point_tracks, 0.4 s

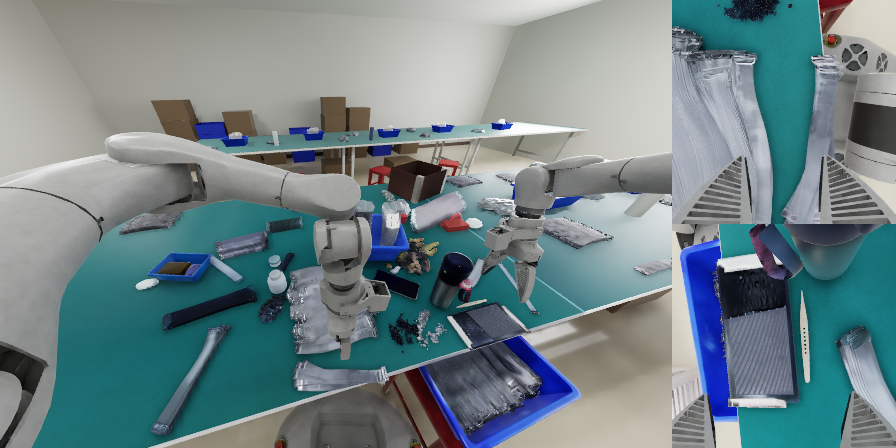R 536 196 607, 5 92 38, -15 -37 92, 119. L 17 301 488, 1 82 57, 11 56 -82, 65. Base. Camera 628, -1 -82 -57
0: (513.5, 252.6, 0.561)
1: (524.8, 300.7, 0.544)
2: (483.2, 271.6, 0.671)
10: (342.7, 314.3, 0.420)
11: (344.9, 358.8, 0.453)
12: (340.2, 323.5, 0.523)
base: (0.000, 0.000, 0.000)

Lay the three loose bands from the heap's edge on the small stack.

0: (513.5, 252.5, 0.561)
1: (524.8, 300.7, 0.544)
2: (483.1, 271.6, 0.671)
10: (363.9, 307.4, 0.480)
11: (363.1, 338.4, 0.532)
12: (359.3, 322.4, 0.568)
